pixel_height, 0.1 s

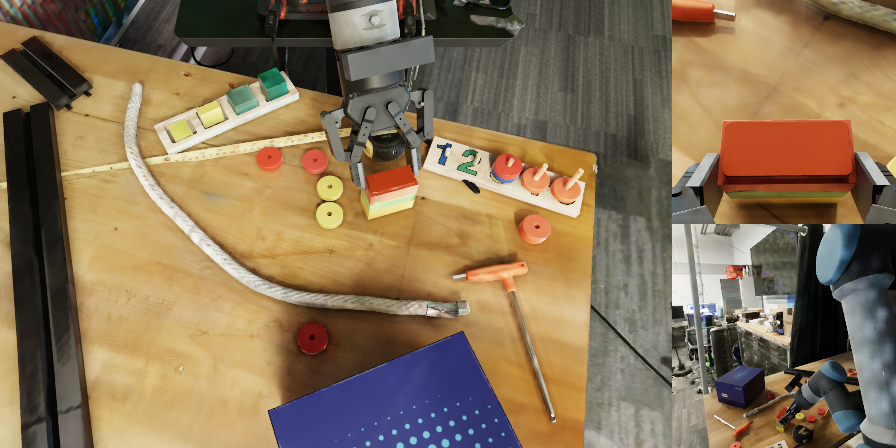R 64 501 331, 19 78 -60, -95 -1 -30, 60. Camera 559, 0 89 45, 100 0 0

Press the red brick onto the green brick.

R386172053502500499460
